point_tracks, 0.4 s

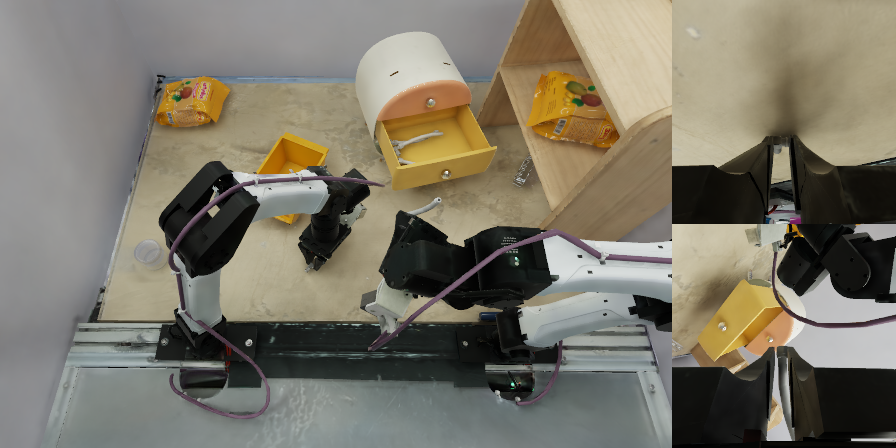R 109 -2 676, -37 -27 89, -77 -46 -45, 13. L -44 82 931, -1 48 87, 81 52 -28, 18. Camera 879, -1 -46 -89
0: (446.9, 245.7, 0.569)
1: (409.3, 227.3, 0.683)
2: (395.5, 218.1, 0.668)
10: (314.7, 235.9, 0.826)
11: (323.0, 265.0, 0.925)
12: (309.6, 255.7, 0.936)

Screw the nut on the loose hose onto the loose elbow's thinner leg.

0: (446.9, 245.7, 0.569)
1: (406.7, 225.6, 0.680)
2: (398.2, 220.0, 0.671)
10: (313.6, 232.3, 0.811)
11: (318.8, 260.4, 0.913)
12: (311.7, 255.4, 0.918)
